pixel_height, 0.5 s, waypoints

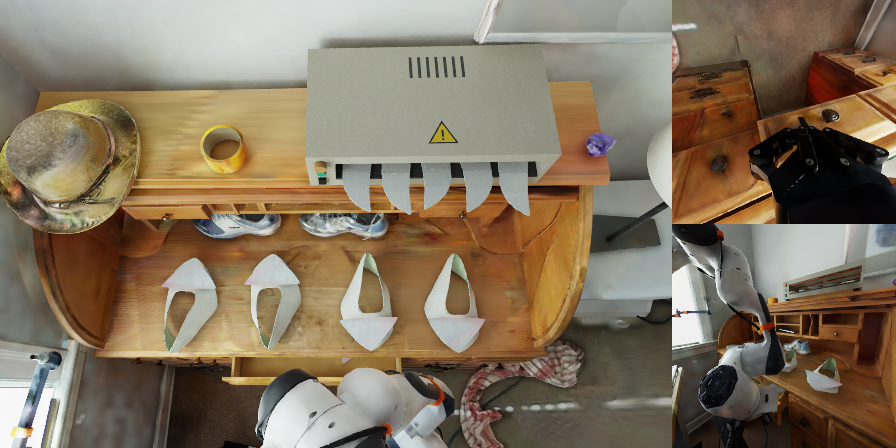R 103 1389 2, -27 84 47, -95 -32 3, 0. Camera 1435, -2 94 34, 100 2 0

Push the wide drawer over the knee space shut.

R384367054524505502501
